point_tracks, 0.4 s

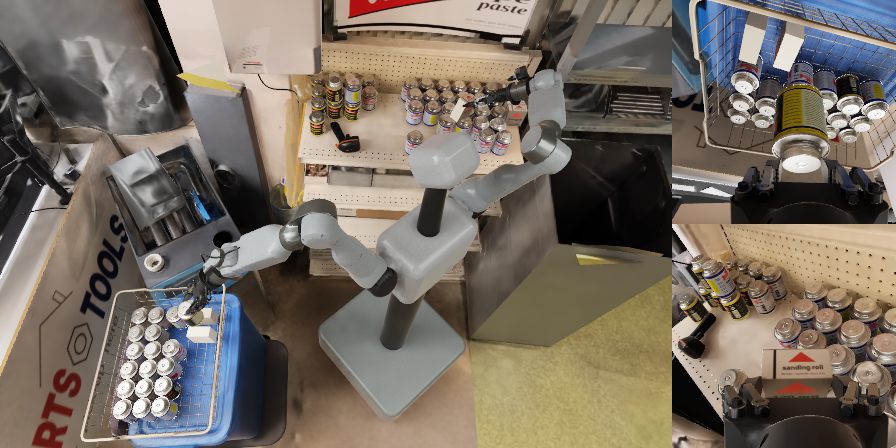R 508 -458 1761, -60 -1 80, 73 -40 55, 75. L -495 275 1529, -62 58 52, 31 80 -52, 45. Camera 1503, 0 -51 -86
0: (498.0, 96.4, 1.665)
1: (462.8, 106.5, 1.735)
2: (477.3, 100.0, 1.787)
10: (202.8, 289.0, 1.466)
11: (187.0, 316.4, 1.512)
12: (184.1, 298.9, 1.546)

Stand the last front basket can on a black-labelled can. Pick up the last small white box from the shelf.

0: (483.1, 101.7, 1.667)
1: (450.7, 109.8, 1.740)
2: (457.9, 105.4, 1.772)
10: (213.0, 272.7, 1.482)
11: (195.0, 292.2, 1.542)
12: (194.5, 286.8, 1.553)
